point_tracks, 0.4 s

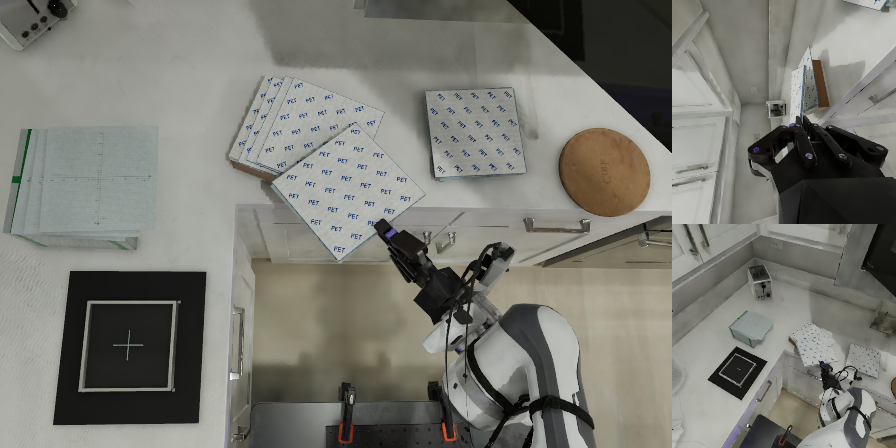R 75 8 855, -62 -71 34, 6 39 92, 5. Camera 990, 6 -23 -97
0: (434.8, 286.1, 0.815)
1: (383.7, 226.0, 0.844)
2: (383.3, 232.1, 0.867)

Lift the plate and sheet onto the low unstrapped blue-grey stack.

0: (487.3, 246.4, 0.842)
1: (456.2, 180.1, 0.881)
2: (453.8, 186.2, 0.900)
